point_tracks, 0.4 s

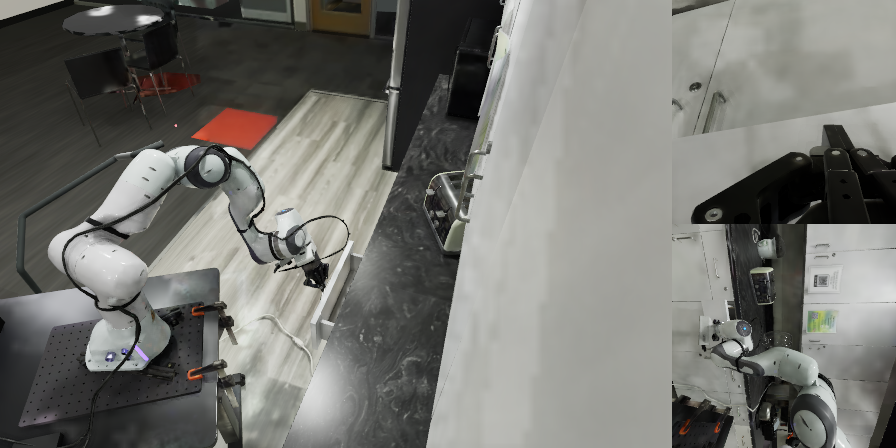R -44 244 1497, 37 84 40, 57 -55 61, 0. Camera 1050, 0 -74 -68
0: (311.2, 263.9, 1.449)
1: (322.4, 291.5, 1.491)
2: (325.6, 288.0, 1.503)

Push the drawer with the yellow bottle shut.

0: (328.6, 267.6, 1.433)
1: (339.9, 295.1, 1.475)
2: (343.0, 291.5, 1.487)
